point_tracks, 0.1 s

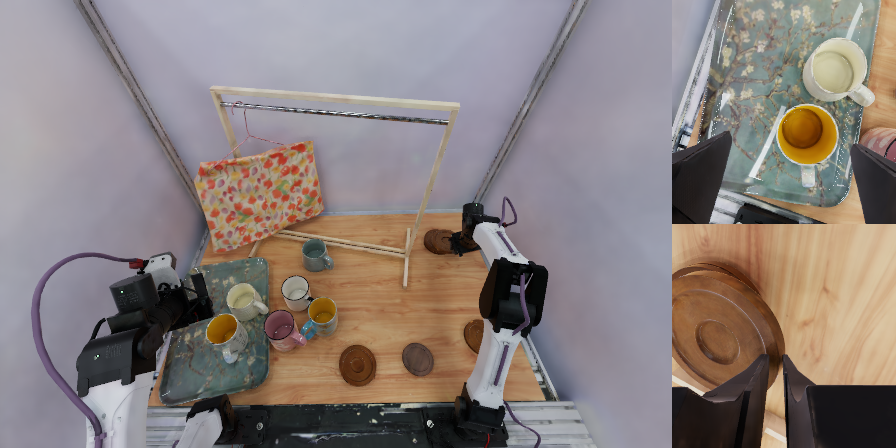R 431 93 954, 32 33 89, 17 90 -39, 12. L -351 196 627, -20 -11 97, 96 -23 17, 90. Camera 873, -3 -66 -75
0: (458.5, 240.6, 0.847)
1: (453.8, 245.4, 0.960)
2: (456.9, 253.8, 0.947)
10: (166.7, 332.0, 0.510)
11: (212.3, 299.9, 0.636)
12: (163.6, 313.1, 0.617)

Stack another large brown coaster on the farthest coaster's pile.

0: (457.6, 234.4, 0.849)
1: (451.9, 240.2, 0.963)
2: (454.1, 245.3, 0.955)
10: (166.7, 332.1, 0.509)
11: (212.4, 299.9, 0.635)
12: (163.6, 313.1, 0.617)
